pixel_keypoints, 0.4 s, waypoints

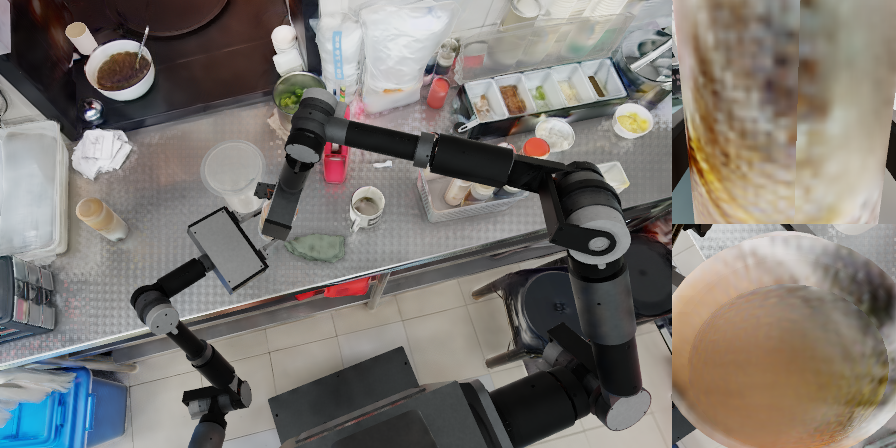R -108 -26 873, -22 26 94, 25 -92 31, 64. L -128 -7 945, 73 -49 47, -59 -81 8, 60. Base. Camera 1157, 0 -36 -93

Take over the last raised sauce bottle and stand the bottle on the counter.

R453449500437516496452445503 L392539500435485499445507502
